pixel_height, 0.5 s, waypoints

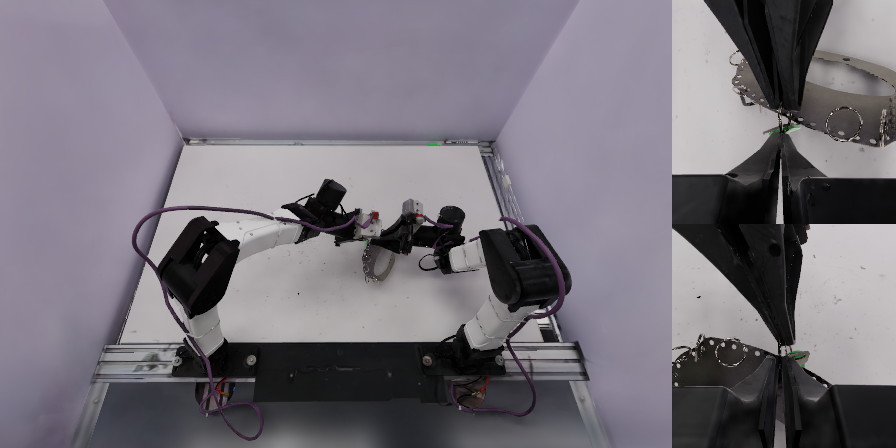R 114 747 403, -99 7 14, 15 7 99, 2. L 78 751 410, 82 57 4, -12 24 -96, 3. Camera 854, 0 86 52, 100 0 0

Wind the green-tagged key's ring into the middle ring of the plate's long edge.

R378238106502502500498 L364237104501500499497
